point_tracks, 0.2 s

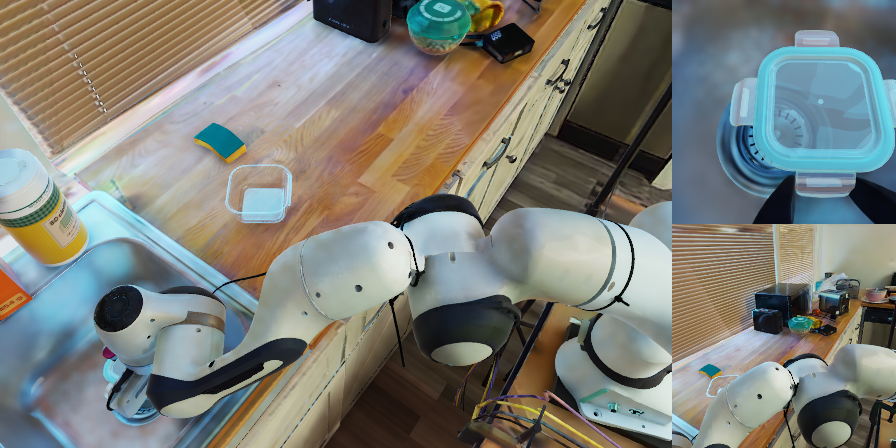R -321 295 949, -6 55 83, 45 -73 51, 47. Camera 984, 0 -57 -82
0: (155.5, 356.0, 0.849)
1: (159.8, 391.6, 0.932)
2: (181.5, 360.9, 0.967)

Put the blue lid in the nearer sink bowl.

0: (155.0, 356.1, 0.846)
1: (166.8, 380.7, 0.941)
2: (174.1, 370.4, 0.953)
